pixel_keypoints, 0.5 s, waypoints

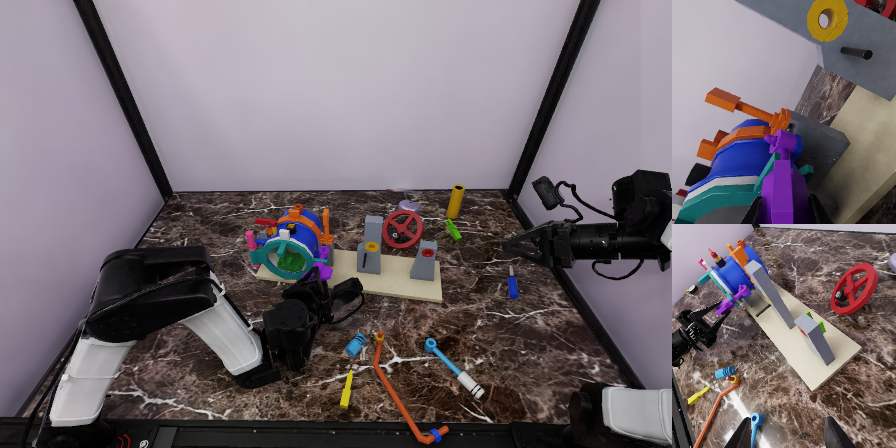R 320 36 593, -74 7 67, 65 -14 74, 42. L -39 111 707, 18 -62 76, 46 74 49, 28. Camera 634, -2 -76 -65

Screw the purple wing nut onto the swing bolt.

R760526498672535495681525502 L467647499485586498477567501
